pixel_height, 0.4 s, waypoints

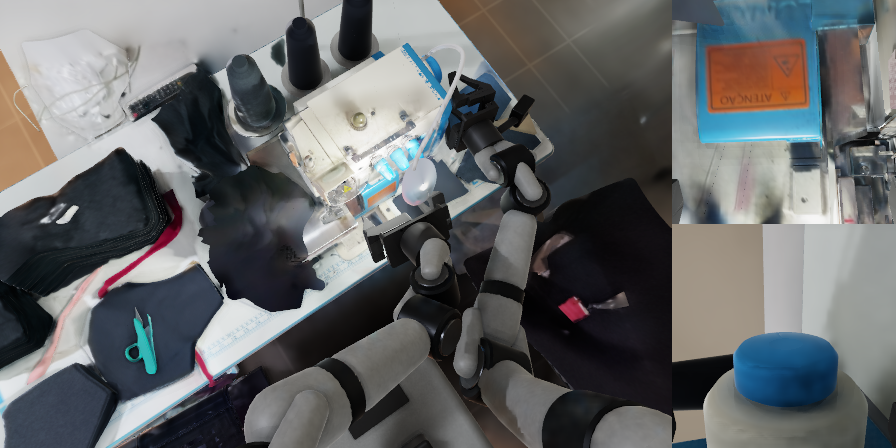R 211 742 409, -40 20 89, 11 98 -17, 88. L 89 704 181, -35 67 66, -89 0 -46, 89. Camera 842, 0 98 22, 100 0 0

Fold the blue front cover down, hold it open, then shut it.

R452095098500499500502 L392200123501491499501
